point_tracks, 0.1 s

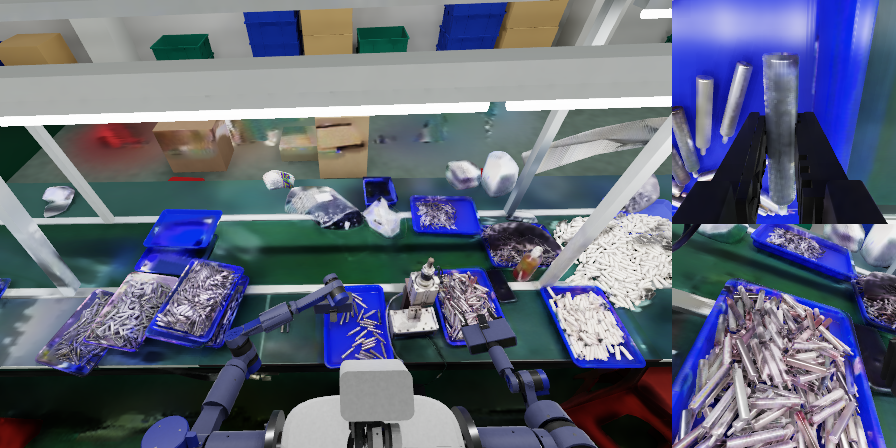R 513 330 1186, 2 -45 89, 94 -28 -17, 82. L -8 367 1320, 4 63 78, -100 5 1, 10. Camera 1310, -3 -67 -74
0: (489.7, 339.5, 1.079)
1: (462.6, 317.6, 1.194)
2: (490.9, 310.9, 1.177)
10: (332.7, 301.3, 1.227)
11: (330.4, 314.6, 1.321)
12: (337.7, 314.2, 1.320)

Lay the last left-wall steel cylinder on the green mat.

0: (489.7, 339.5, 1.079)
1: (462.6, 317.5, 1.194)
2: (491.0, 310.9, 1.177)
10: (322.2, 302.4, 1.244)
11: (321.8, 316.1, 1.335)
12: (326.7, 315.9, 1.335)
